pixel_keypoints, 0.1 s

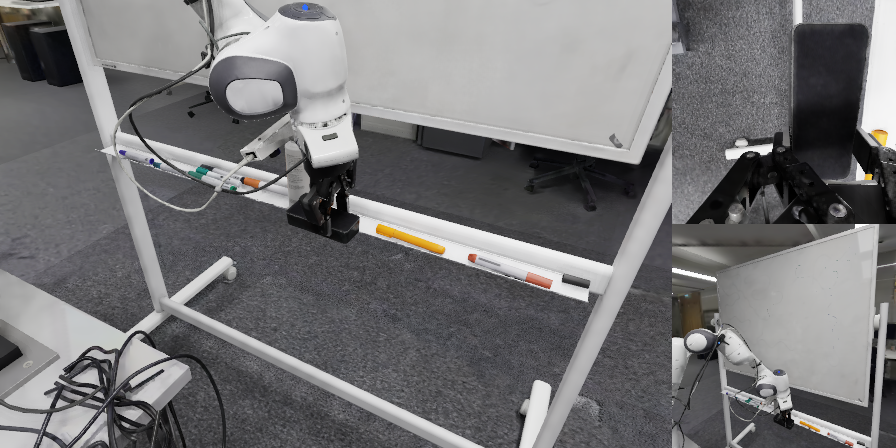R -3 -7 752, 9 73 67, 52 -61 60, 53. Camera 479, 0 -83 -55

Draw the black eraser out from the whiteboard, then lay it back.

R469413439474512461485494431
